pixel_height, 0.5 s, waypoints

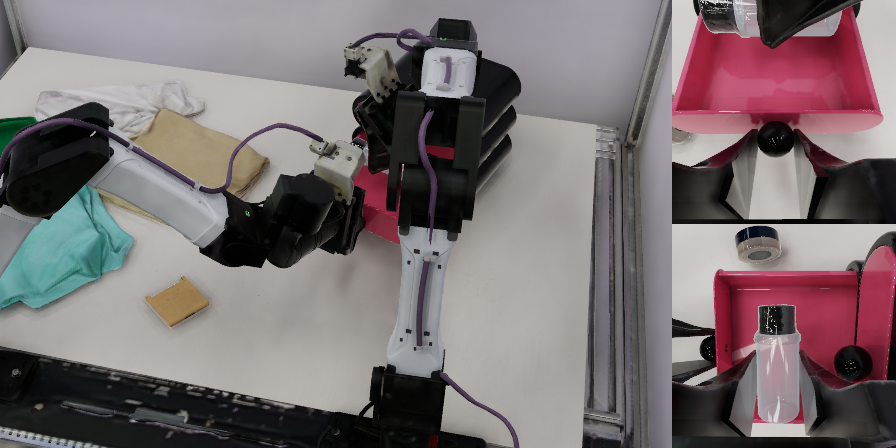R 63 893 1065, -60 72 36, 54 3 84, 35. L 21 949 996, 52 27 81, 84 1 -54, 30. Camera 1048, 0 70 72, 100 0 0

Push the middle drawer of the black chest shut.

R378170129501501500487 L350216100500499500484
